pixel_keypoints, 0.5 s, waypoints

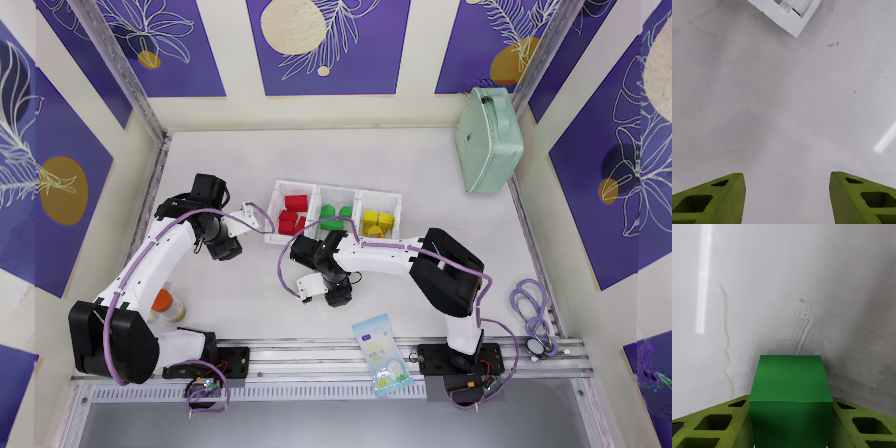R 1 179 961, 2 50 86, -27 -83 49, 31. L -264 43 915, 6 24 97, 48 84 -24, 40. Camera 946, -1 -50 -86

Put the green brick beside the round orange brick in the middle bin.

R509504412505557415503537414 L376510499401544499390509500
